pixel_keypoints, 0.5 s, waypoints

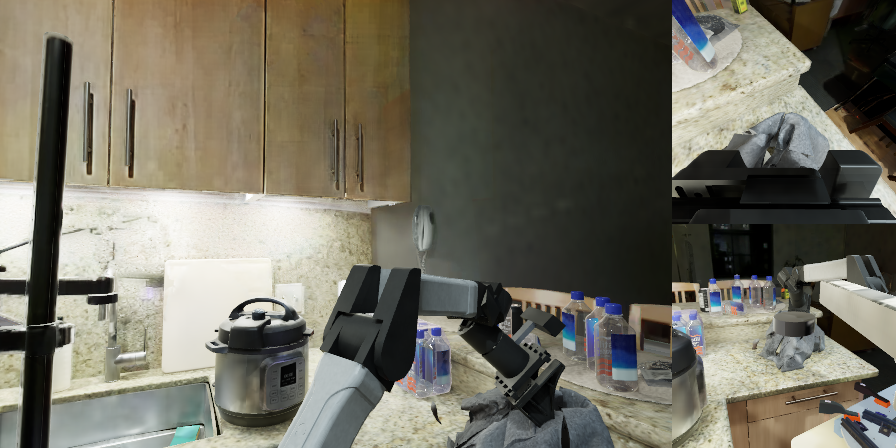R 342 333 587, 73 67 -14, -12 -8 -99, 37. Camera 437, 0 -100 5

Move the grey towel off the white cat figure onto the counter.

R639689512697754479702760543
